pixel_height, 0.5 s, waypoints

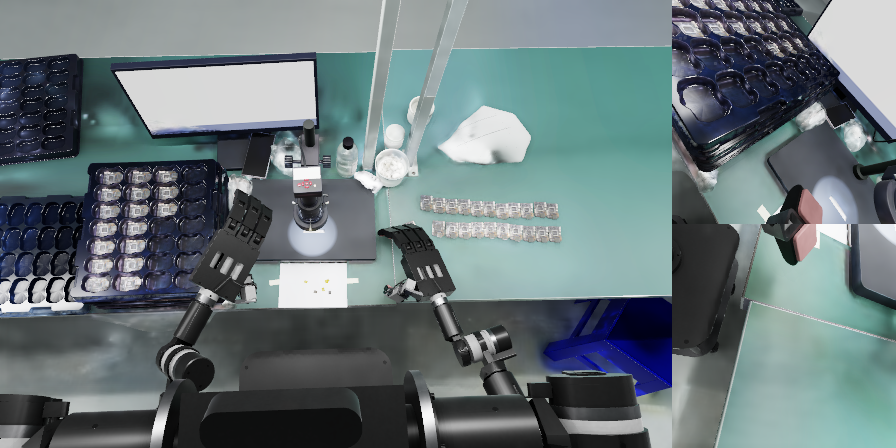R 182 1425 354, -94 22 26, 34 60 72, 117, tips -37 85 166, 68 209 226, 65 237 201, 67 256 169. L -228 1204 356, 67 70 26, 32 4 -95, 118, tips -31 -92 165, 54 -217 211, 51 -244 186, 49 -262 153. Camera 1466, 1 94 34, 100 -1 0

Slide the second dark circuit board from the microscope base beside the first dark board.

R390277040500501501500t500500501i501500500m500500500r500500500 L240256262500500500499t500500500i500500500m500500500r500500500
